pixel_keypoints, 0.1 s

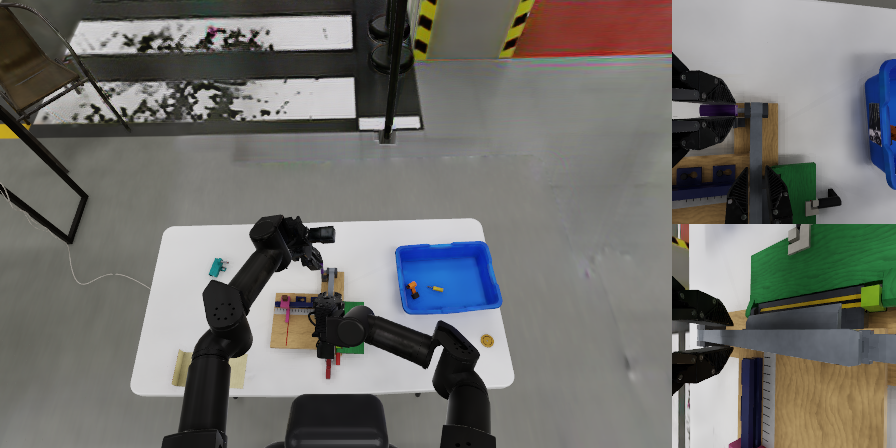R -18 234 1317, 3 -10 99, -100 -1 3, 25. L -58 131 1336, 35 47 81, -4 87 -49, 13. Camera 1339, -2 -49 -87

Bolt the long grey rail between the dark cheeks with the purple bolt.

R492624500500608500490607500 L468537500483564502484556498
